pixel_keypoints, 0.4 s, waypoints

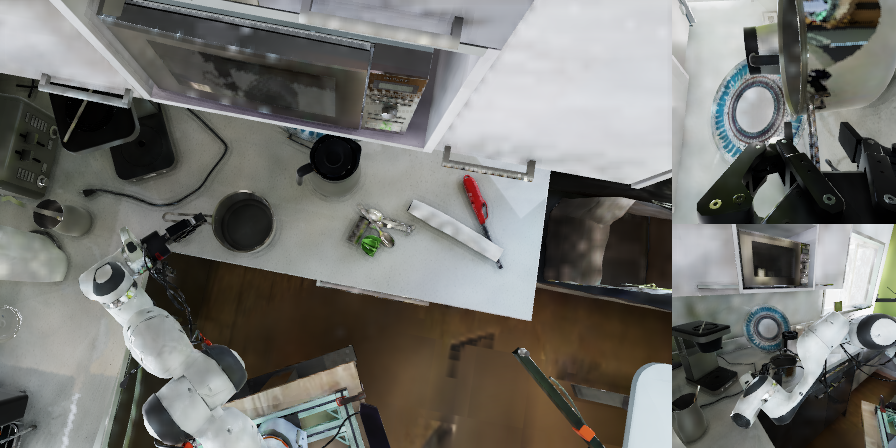R -370 -14 1386, 82 -53 20, -15 13 98, 50. Camera 1467, 0 -14 -99

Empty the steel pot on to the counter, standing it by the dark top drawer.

R316554486354516489357520484
